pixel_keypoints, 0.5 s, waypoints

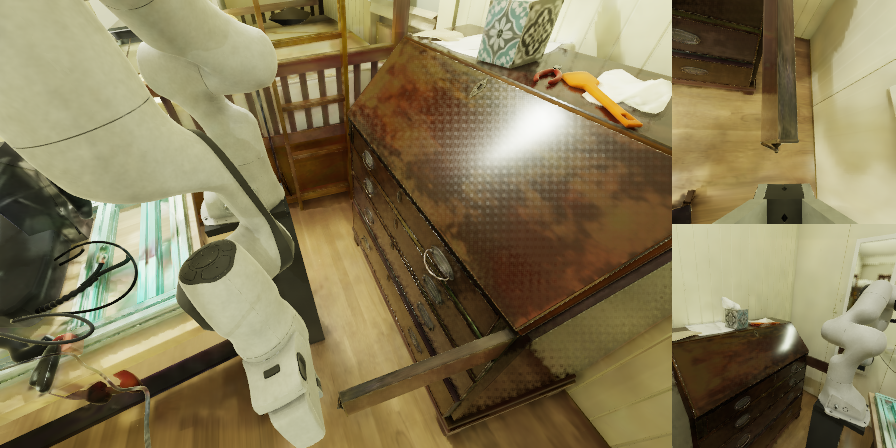R -34 264 452, 40 79 47, 23 41 -88, 0. Camera 772, -9 -71 -70

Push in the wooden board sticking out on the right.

R451703545484754539486771540
